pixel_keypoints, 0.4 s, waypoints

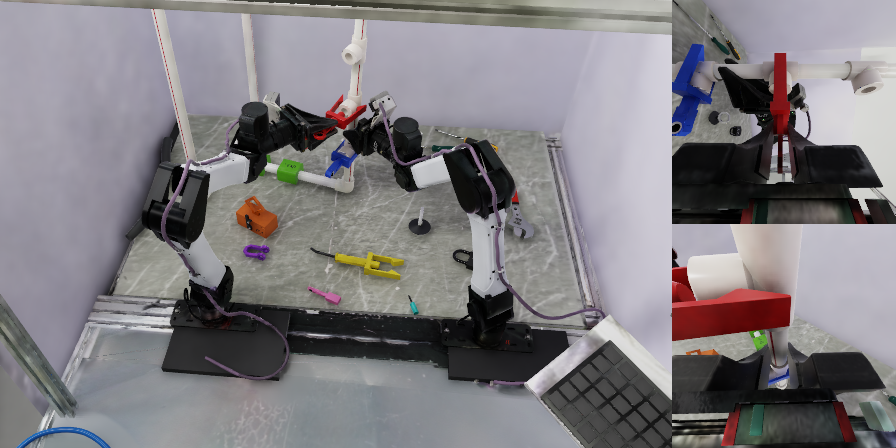R 38 -234 1505, -67 -58 47, 74 -48 47, 25. L -14 -226 1378, 80 -42 42, 5 -66 -75, 20. Camera 1165, -1 -68 -74

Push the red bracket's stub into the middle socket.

R550398501512363504518358497 L452381503495348509495358498
